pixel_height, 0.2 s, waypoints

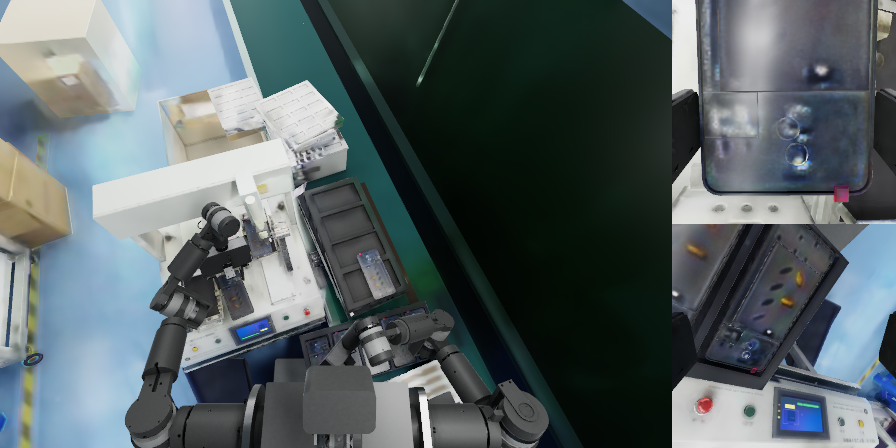R 1 1117 102, -29 94 -18, -60 -32 -73, 86. L -343 1095 349, -3 93 -35, -87 -20 -45, 75. Camera 1284, 1 89 46, 100 -1 0

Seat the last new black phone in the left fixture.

L216276208501505494459
